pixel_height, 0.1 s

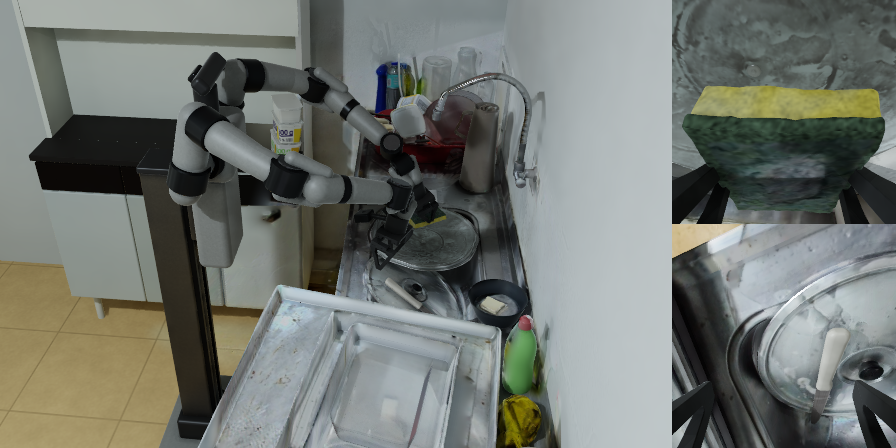R 130 1095 1444, -21 98 -8, 43 16 89, 89. L 263 1144 1724, 34 92 20, -42 -4 90, 64. Camera 1208, 0 56 83, 100 0 0

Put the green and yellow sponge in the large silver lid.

R386259111500499500501 L425224038501500500459
